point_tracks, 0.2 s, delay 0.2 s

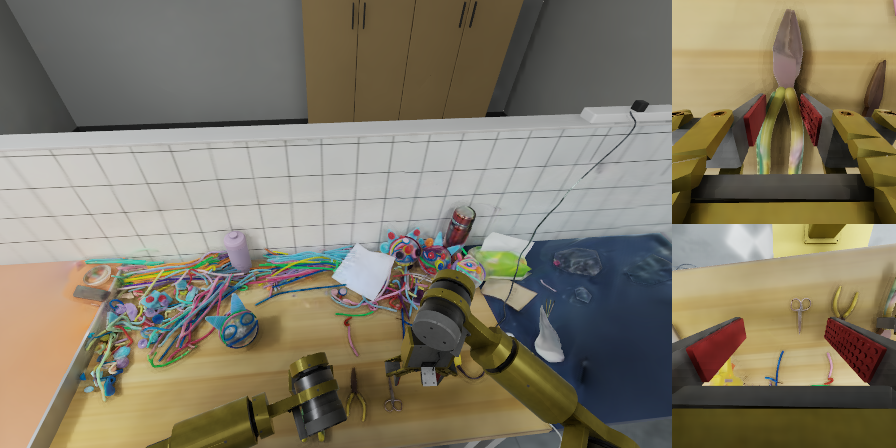R 181 355 727, 0 74 67, -100 0 -1, 81. L -58 420 815, -4 54 84, 99 -6 9, 37. Base. Camera 883, 1 -74 -67
0: (425.5, 355.8, 0.647)
1: (437.8, 380.2, 0.728)
2: (393.2, 380.5, 0.727)
10: (312.1, 382.8, 0.714)
11: (324.4, 387.5, 0.818)
12: (301.8, 390.0, 0.812)
base: (0.000, 0.000, 0.000)

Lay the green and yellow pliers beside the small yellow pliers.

0: (425.6, 355.9, 0.647)
1: (438.2, 380.2, 0.727)
2: (392.9, 380.5, 0.727)
10: (312.9, 382.0, 0.713)
11: (329.4, 386.0, 0.817)
12: (299.2, 389.5, 0.811)
